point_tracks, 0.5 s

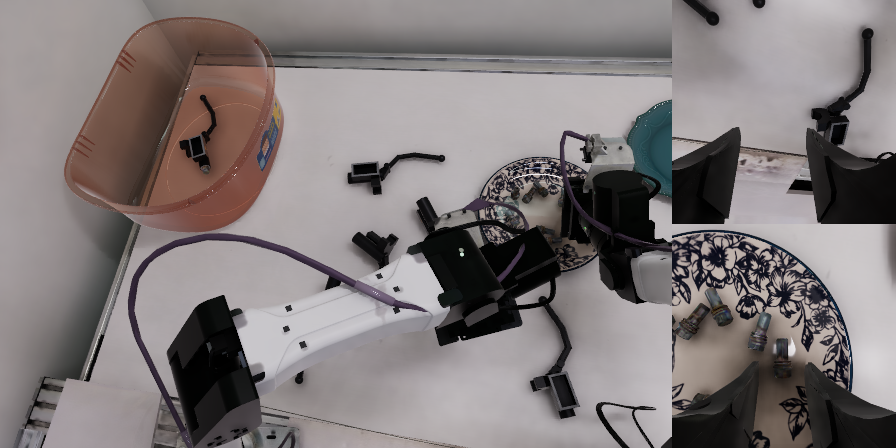R 401 -23 876, 12 -46 88, 98 -5 -17, 34. L 191 135 726, 23 16 96, 94 -28 -18, 51. Camera 876, -16 -41 -90
0: (601.4, 246.8, 0.771)
1: (561.3, 211.1, 0.881)
2: (596.2, 209.4, 0.872)
10: (477.8, 324.5, 0.611)
11: (501.3, 316.3, 0.720)
12: (450.0, 329.1, 0.733)

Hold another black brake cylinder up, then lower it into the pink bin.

0: (601.4, 246.6, 0.771)
1: (560.9, 211.0, 0.881)
2: (596.5, 209.2, 0.872)
10: (496.5, 341.6, 0.610)
11: (515.5, 336.0, 0.719)
12: (463.6, 349.0, 0.729)
